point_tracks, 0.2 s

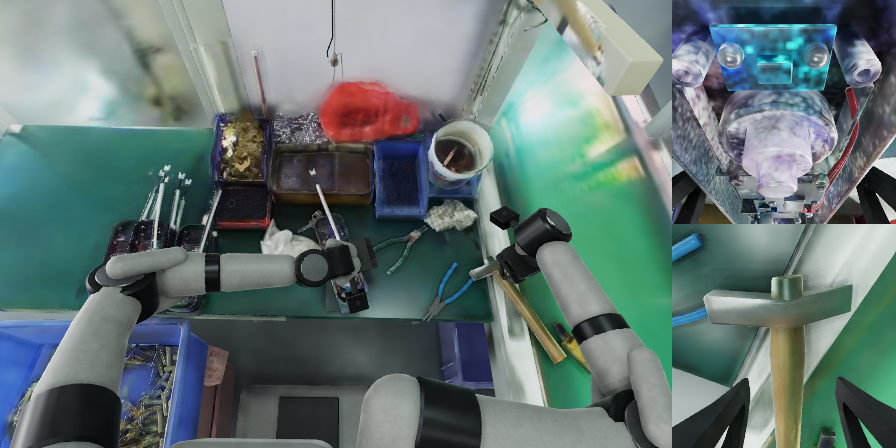R 381 97 831, 1 46 89, 89 -40 20, 53. L 11 87 897, -10 13 99, -96 26 -13, 89. Camera 1108, 0 -46 -89
0: (540.0, 246.8, 0.724)
1: (500.5, 276.9, 0.823)
2: (527.8, 262.3, 0.838)
10: (347.3, 259.3, 0.778)
11: (318.0, 268.0, 0.890)
12: (363.2, 255.3, 0.904)

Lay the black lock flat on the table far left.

0: (540.0, 246.9, 0.724)
1: (500.2, 277.1, 0.823)
2: (528.2, 262.2, 0.838)
10: (347.8, 260.5, 0.782)
11: (319.4, 268.9, 0.893)
12: (363.4, 256.7, 0.906)
